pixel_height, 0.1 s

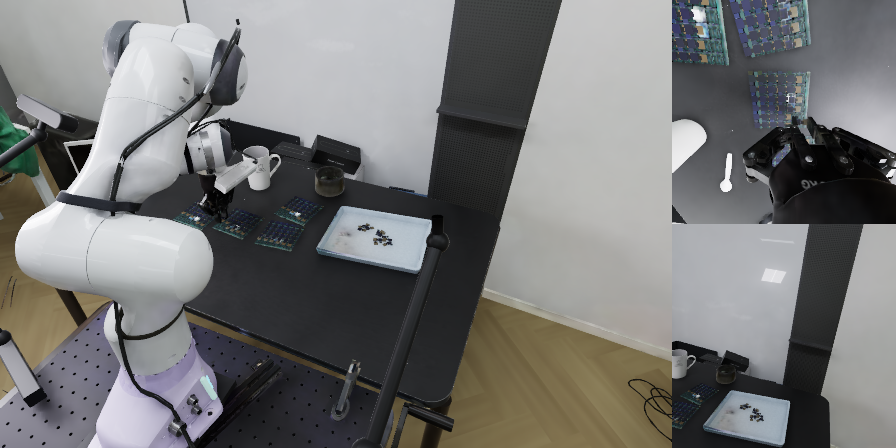R -353 819 1050, -1 100 -1, -49 -1 -87, 23. Camera 862, -1 63 78, 100 1 0

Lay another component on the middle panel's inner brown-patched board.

R223218030500499499477
